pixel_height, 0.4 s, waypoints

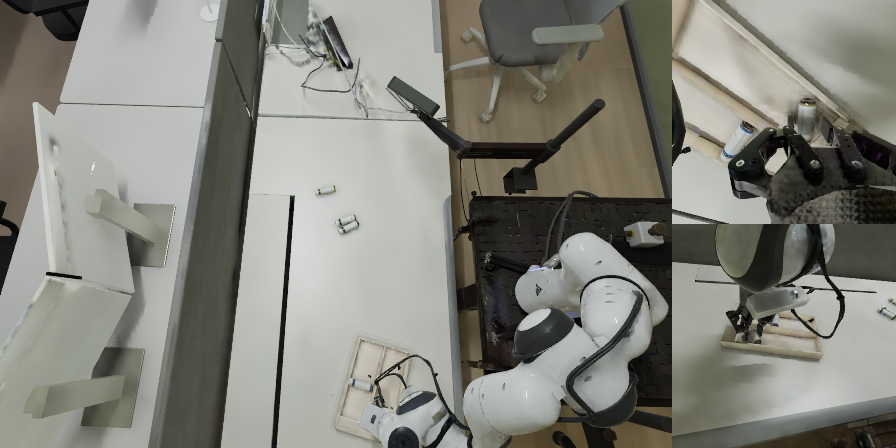R 150 1304 -216, 0 100 0, 36 0 -93, 44. Camera 1325, 0 95 30, 100 0 0

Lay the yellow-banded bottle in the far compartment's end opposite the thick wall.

R387413073500500500499
